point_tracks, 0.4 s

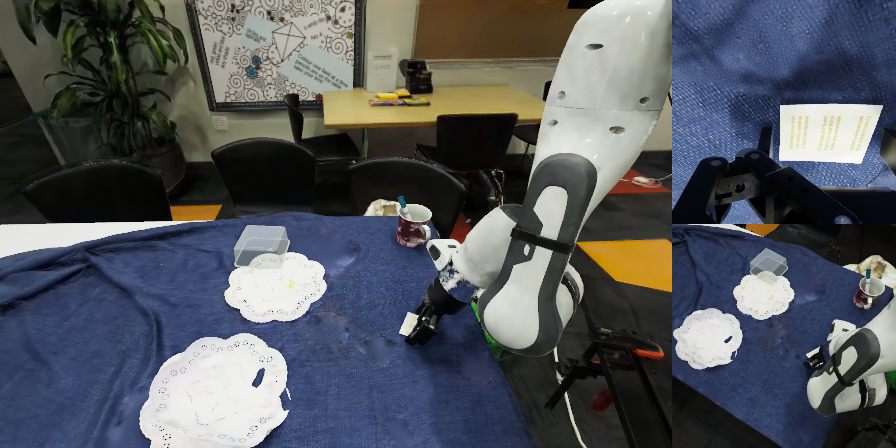R 171 222 703, -31 68 66, -44 51 -74, 80. Camera 588, -1 -82 -57
0: (444.4, 297.0, 0.623)
1: (420.8, 310.3, 0.740)
2: (408.5, 345.0, 0.666)

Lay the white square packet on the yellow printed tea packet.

0: (445.0, 296.6, 0.622)
1: (417.7, 316.9, 0.721)
2: (411.2, 334.6, 0.683)
